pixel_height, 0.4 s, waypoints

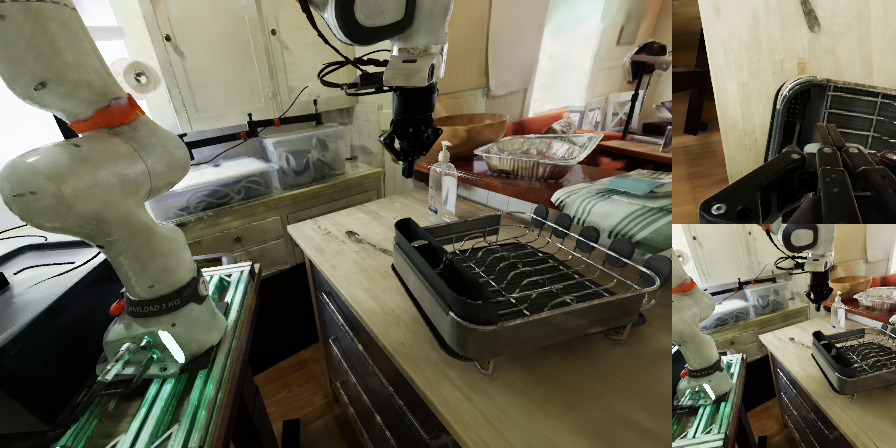R 127 172 571, -5 99 16, 95 -1 33, 3. Camera 452, -5 43 90, 99 11 0

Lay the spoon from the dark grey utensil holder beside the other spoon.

R417214208483515496512
